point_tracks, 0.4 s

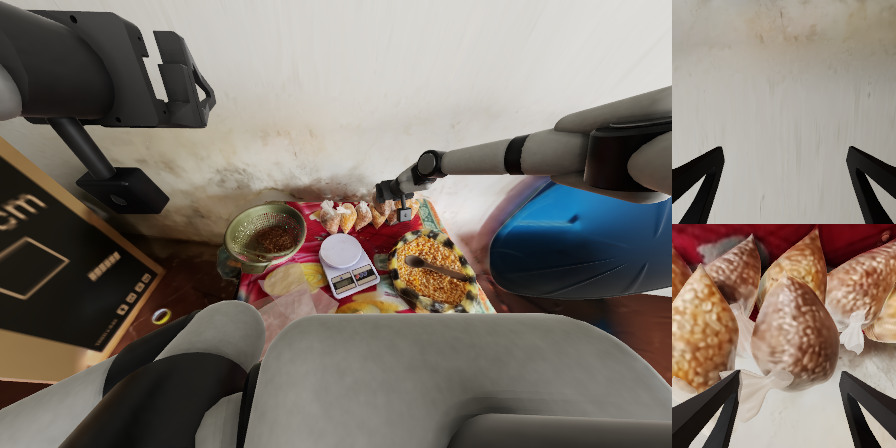R 188 -99 694, -12 17 98, -98 15 -15, 71. L -193 -148 214, -2 -45 89, -100 0 -3, 89. Base. Camera 575, 1 -70 -72
0: (402.1, 185.0, 0.577)
1: (398.4, 195.5, 0.701)
2: (375.3, 198.7, 0.687)
10: (3.5, 60.2, 0.107)
11: (117.8, 93.7, 0.213)
12: (215.7, 95.4, 0.216)
base: (0.000, 0.000, 0.000)

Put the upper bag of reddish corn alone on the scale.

0: (396.1, 189.5, 0.617)
1: (393.7, 198.5, 0.741)
2: (371.4, 201.6, 0.727)
10: (3.9, 60.3, 0.107)
11: (117.8, 93.8, 0.213)
12: (215.8, 95.6, 0.216)
